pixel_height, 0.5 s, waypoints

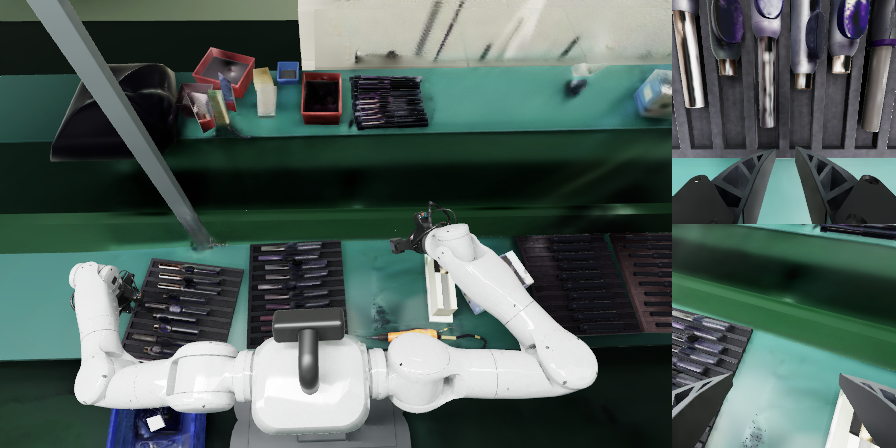R 227 1073 513, -27 82 51, 93 8 36, 89. L -637 1317 382, 0 100 0, -13 0 -99, 28. Camera 1381, 1 89 46, 100 -2 0

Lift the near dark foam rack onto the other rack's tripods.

R356246186493474511500 L134305064500500500501
